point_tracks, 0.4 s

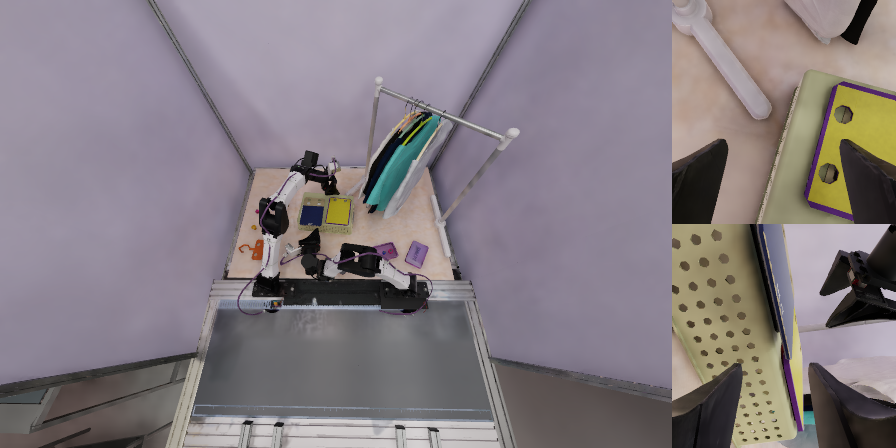R -102 47 966, -16 -86 49, 16 -51 -84, 48. L 3 -197 1021, 87 11 48, 16 86 -48, 79. Camera 962, -3 -47 -88
0: (318.0, 256.4, 0.908)
1: (314.7, 236.7, 0.995)
2: (315.7, 230.2, 0.938)
10: (315.4, 181.2, 0.964)
11: (338.2, 193.7, 0.997)
12: (335.2, 179.0, 1.045)

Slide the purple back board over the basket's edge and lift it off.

0: (330.2, 256.0, 0.890)
1: (325.5, 235.1, 0.973)
2: (331.8, 229.0, 0.919)
10: (315.3, 181.7, 0.967)
11: (338.0, 194.3, 1.000)
12: (335.1, 179.6, 1.048)
